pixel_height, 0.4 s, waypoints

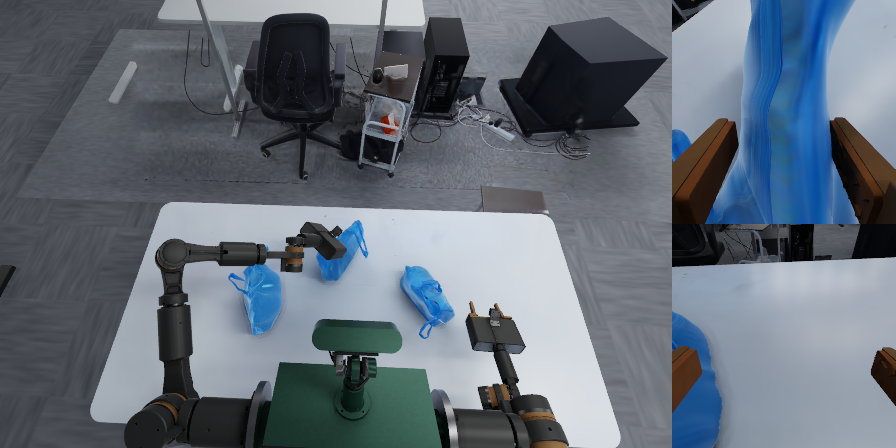R 478 1079 309, 5 37 93, 100 3 -7, 72. L 7 1070 541, 44 80 40, 68 0 -73, 37. Camera 1210, 0 87 50, 100 0 0

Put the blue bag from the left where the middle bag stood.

R484307131500500500500 L338241140500500500526
